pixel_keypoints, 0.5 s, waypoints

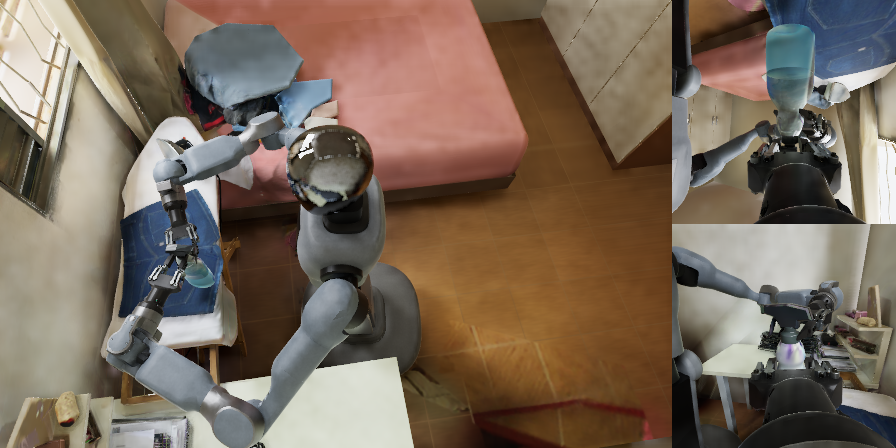R -449 117 1263, 28 93 -22, -96 26 -13, 49. L -452 87 1220, 24 -78 58, -97 -21 12, 32. Camera 1469, 0 -44 -90

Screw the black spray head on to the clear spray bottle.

R345502499369551500335564497 L328598502344544500350546504
